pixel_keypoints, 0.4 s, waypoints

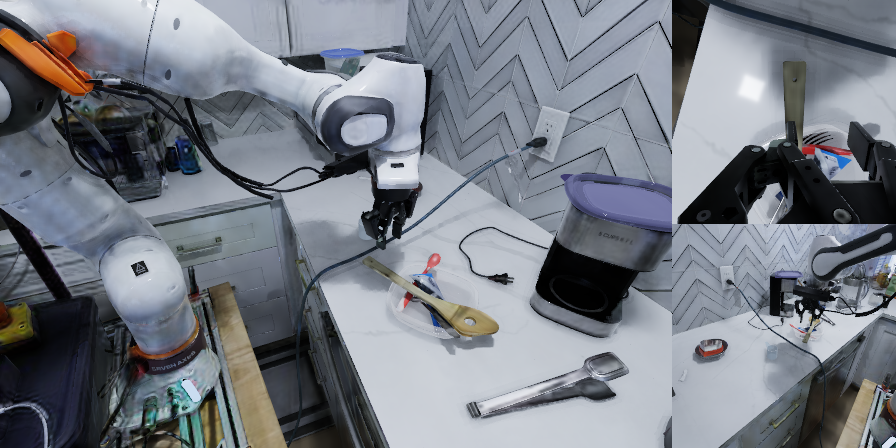R 110 31 687, 5 79 61, 75 -43 50, 46. Camera 544, -4 -82 -56

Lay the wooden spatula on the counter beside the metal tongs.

R550466509537550502557531500
